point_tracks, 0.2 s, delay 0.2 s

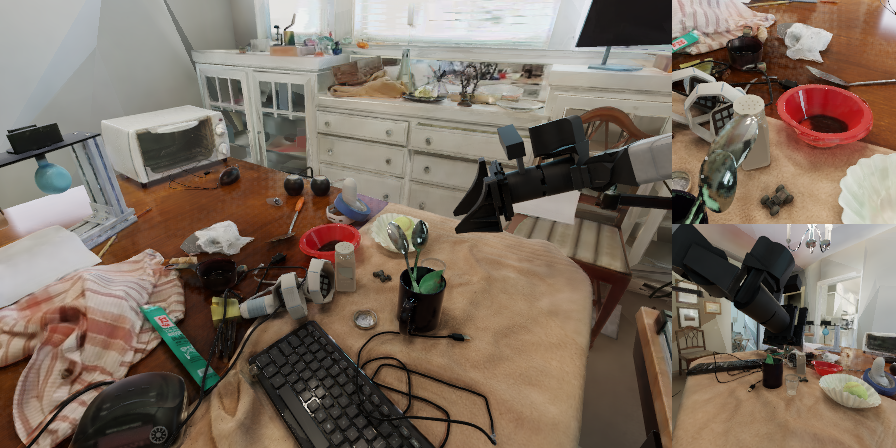R 241 -6 670, -89 22 39, 23 -53 82, 61. Camera 509, 0 -86 -51
0: (530.2, 205.8, 0.623)
1: (462.3, 232.1, 0.637)
2: (459.6, 210.4, 0.703)

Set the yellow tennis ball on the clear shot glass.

0: (518.8, 198.5, 0.633)
1: (451.5, 227.3, 0.685)
2: (463.8, 203.9, 0.748)
